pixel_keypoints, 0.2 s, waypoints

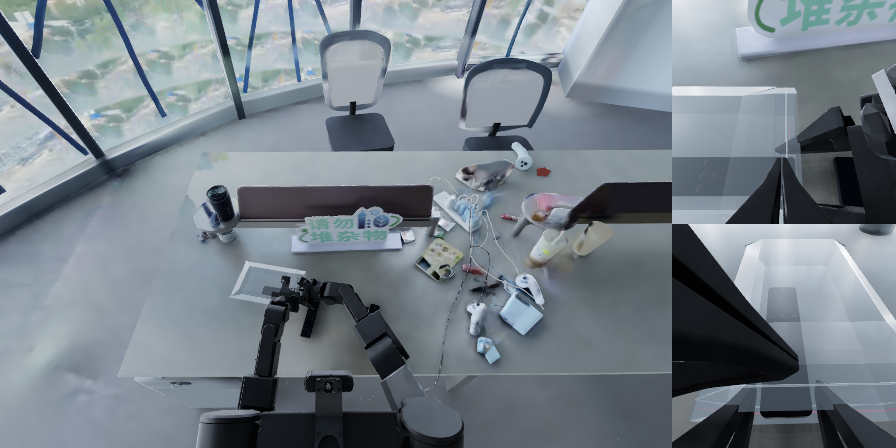R -157 279 1278, -85 15 51, 23 -76 61, 44. L -165 256 1240, 20 -27 94, 98 13 -16, 1. Camera 1211, 0 -62 -79

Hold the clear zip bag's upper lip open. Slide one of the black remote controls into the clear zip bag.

R484603500457618496463593502 L446623500459600501456599499
